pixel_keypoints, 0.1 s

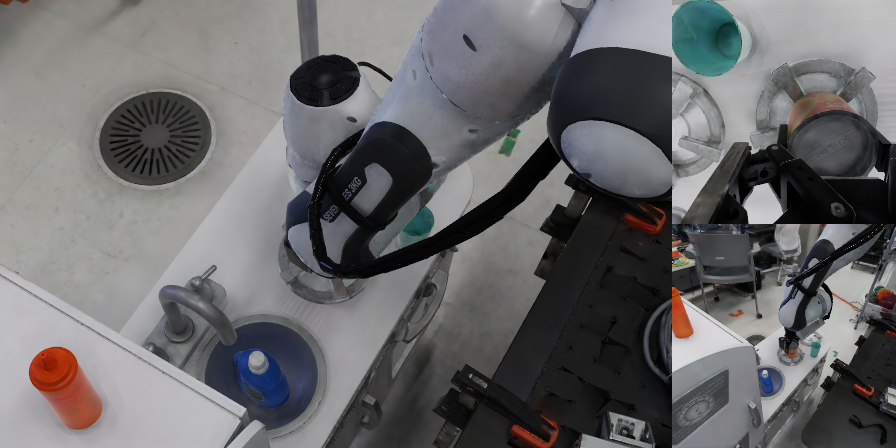R -9 23 1173, 1 48 88, -56 73 -39, 65. Camera 1103, 0 -47 -88

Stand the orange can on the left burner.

R492457500514484503471572497
